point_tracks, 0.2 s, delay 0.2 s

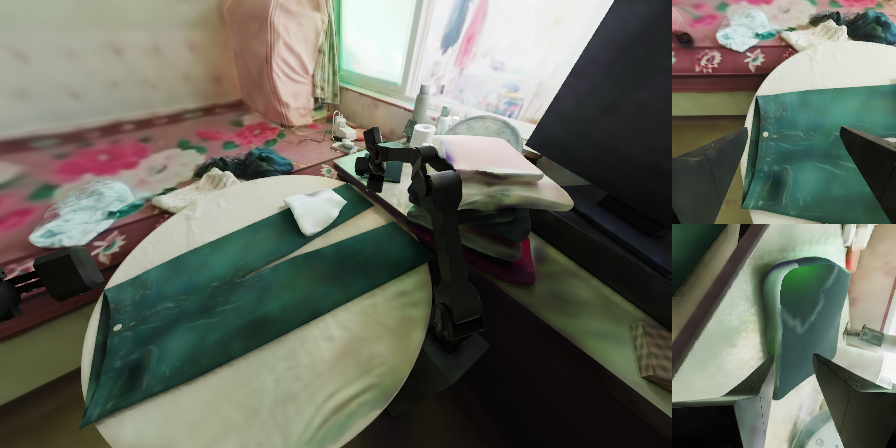R 177 -217 890, 21 -2 98, 17 -98 -6, 34. L -439 96 321, -40 4 92, 84 -37 38, 86. Camera 561, 0 -72 -69
0: (377.9, 164.6, 0.773)
1: (377.4, 178.3, 0.892)
2: (379.7, 165.3, 0.889)
10: (-60.4, 315.9, 0.211)
11: (88.8, 271.5, 0.342)
12: (-8.3, 306.3, 0.301)

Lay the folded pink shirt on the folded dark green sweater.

0: (392.0, 146.9, 0.694)
1: (388.0, 164.8, 0.813)
2: (389.9, 150.7, 0.812)
10: (-60.5, 315.9, 0.211)
11: (88.7, 271.5, 0.342)
12: (-8.4, 306.2, 0.301)
